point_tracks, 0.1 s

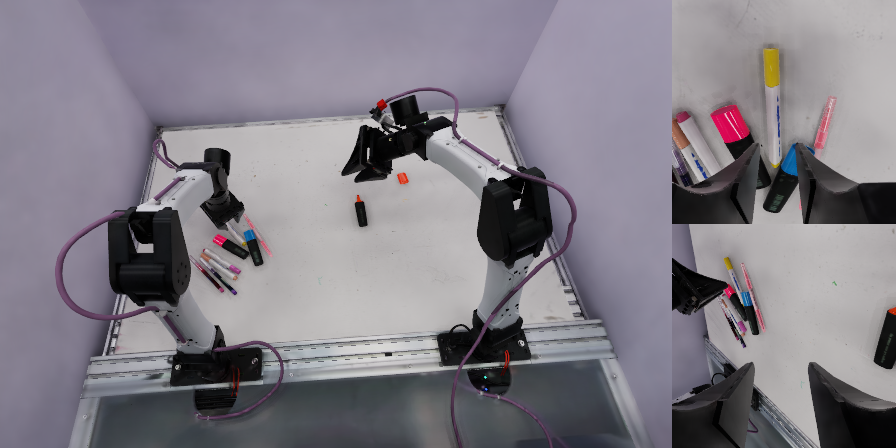R 41 -125 891, -73 14 67, 68 24 69, 45. L -282 -7 961, -22 25 94, 73 -60 33, 29. Camera 889, -2 -48 -87
0: (393.8, 160.3, 0.811)
1: (344.0, 168.2, 0.869)
2: (361.2, 177.3, 0.914)
10: (226.4, 208.0, 0.848)
11: (237.0, 215.9, 0.969)
12: (221.7, 227.0, 0.953)

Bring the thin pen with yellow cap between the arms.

0: (393.5, 160.0, 0.812)
1: (343.6, 168.1, 0.869)
2: (361.1, 177.3, 0.915)
10: (226.3, 209.2, 0.851)
11: (236.6, 217.3, 0.972)
12: (221.6, 228.2, 0.956)
